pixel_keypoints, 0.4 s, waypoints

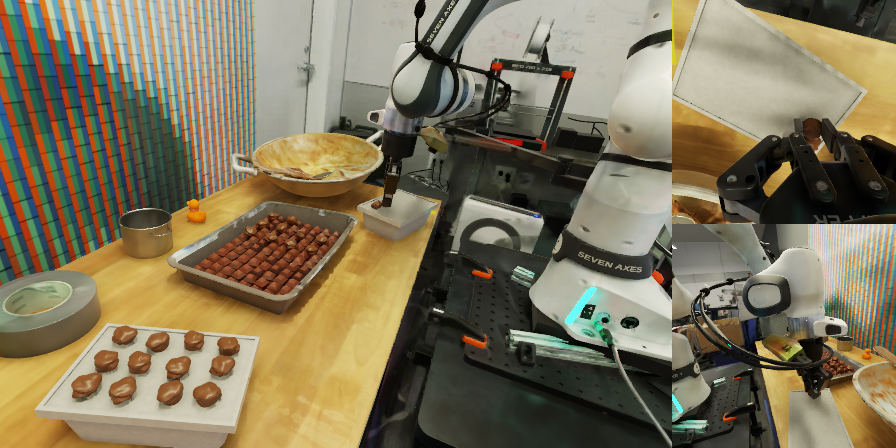R 126 -60 901, -12 89 44, -15 42 -89, 23. Camera 417, 11 -89 -44

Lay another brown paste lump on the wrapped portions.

R563385494554454490554461497
